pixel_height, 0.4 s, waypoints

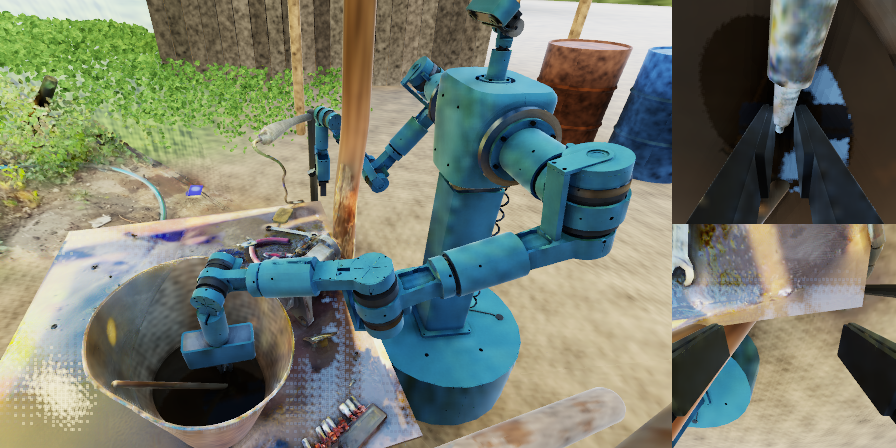R -55 703 1282, -1 100 1, -12 -1 99, 72. L -261 765 519, -11 97 21, 97 6 24, 12. Camera 835, 0 56 83, 100 0 0

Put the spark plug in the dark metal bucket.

R322188132 L226367070500500500511
